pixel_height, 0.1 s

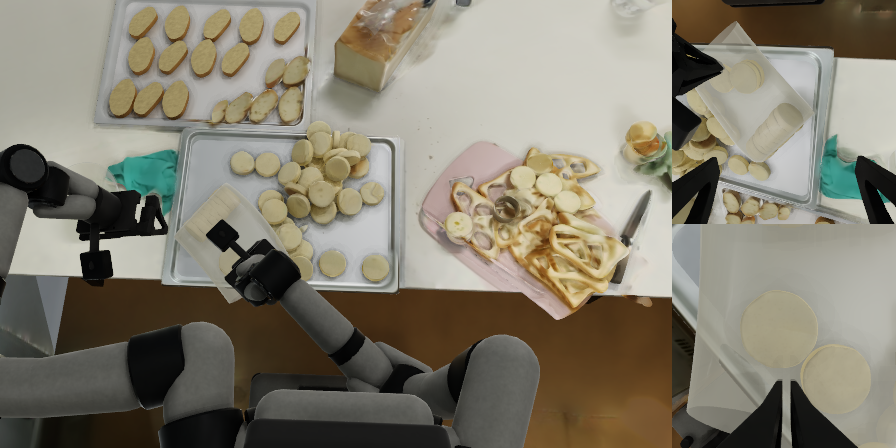R -156 1160 324, -32 91 27, 66 1 75, 5. L -321 1002 348, 32 95 -1, -95 32 3, 89. Camera 1204, 1 94 34, 100 -1 0

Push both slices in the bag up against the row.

R249271036499499498501 L140230202500500500500
